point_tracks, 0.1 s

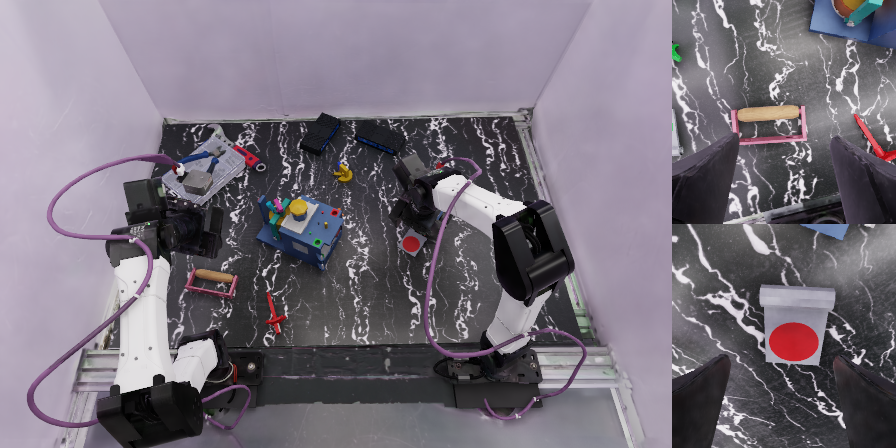R 196 16 1033, 15 22 96, 83 50 -25, 77. L -278 29 861, 18 -15 97, 97 22 -14, 66. Camera 962, -1 -50 -87
0: (415.7, 219.1, 0.918)
1: (397.2, 220.6, 1.045)
2: (431.2, 240.0, 1.021)
10: (171.2, 249.8, 0.744)
11: (222.6, 242.3, 0.855)
12: (185.0, 233.2, 0.867)

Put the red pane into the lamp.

0: (416.7, 218.6, 0.918)
1: (401.1, 220.5, 1.046)
2: (435.2, 240.3, 1.017)
10: (171.2, 249.8, 0.744)
11: (222.6, 242.3, 0.855)
12: (184.9, 233.2, 0.867)
